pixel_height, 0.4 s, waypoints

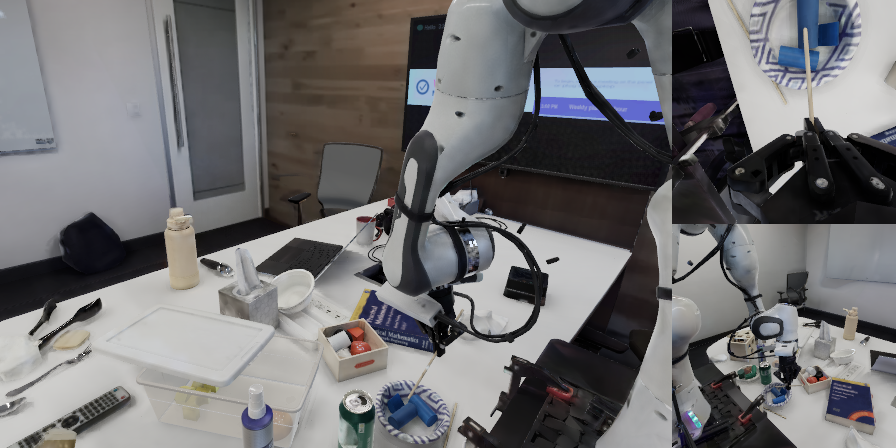R 232 511 659, 19 98 1, -58 11 80, 5. Camera 646, 1 34 94, 100 -3 0

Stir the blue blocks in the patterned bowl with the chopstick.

R430344161527510469495
